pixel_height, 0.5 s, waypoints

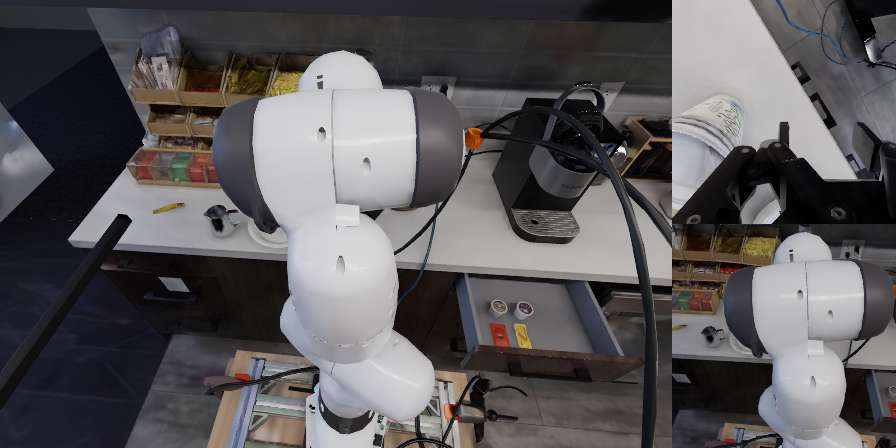R 43 716 625, -1 100 1, -61 0 -79, 55. Camera 852, 0 74 67, 100 0 0

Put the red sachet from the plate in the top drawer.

R296207108500462498499
